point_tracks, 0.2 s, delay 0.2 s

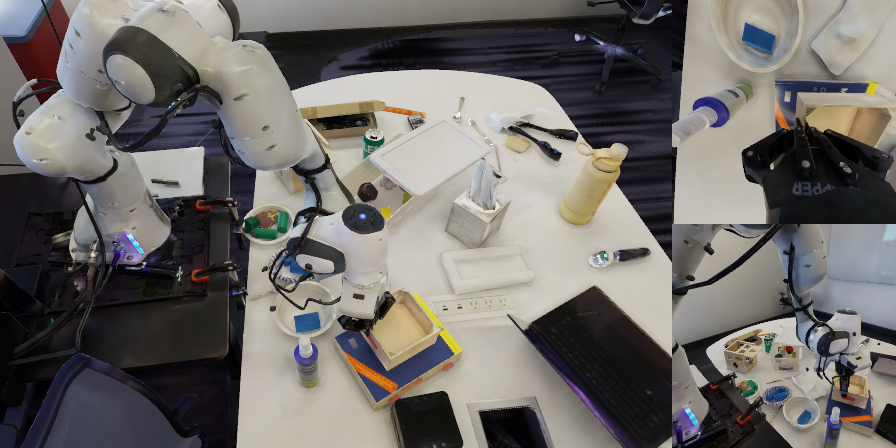R 68 227 1041, 6 69 72, 86 -40 31, 5. Camera 1087, 0 -63 -78
0: (366.9, 297.1, 0.954)
1: (362.4, 332.0, 1.037)
2: (372.3, 326.4, 1.045)

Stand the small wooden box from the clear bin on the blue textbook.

0: (370.3, 305.8, 0.974)
1: (367.2, 339.0, 1.057)
2: (374.9, 334.7, 1.064)
